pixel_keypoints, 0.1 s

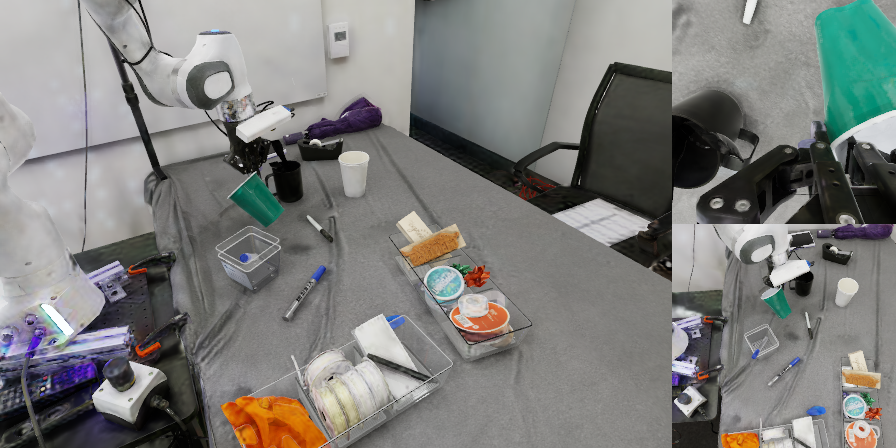R -205 -117 1022, 12 79 61, -66 52 -54, 9. Camera 610, -6 -82 -57

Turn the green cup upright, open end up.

R413371477420432485414436488
